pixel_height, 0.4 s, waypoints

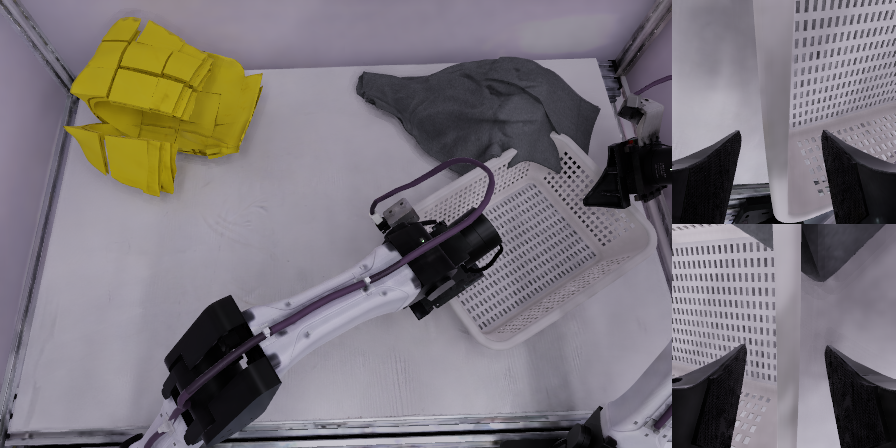R 440 772 395, -54 77 34, 80 36 48, 63. L 161 771 226, 21 93 31, 81 -34 48, 64. Camera 856, -1 92 40, 100 1 0

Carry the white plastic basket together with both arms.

R596193075499500499460 L442286077500500501459
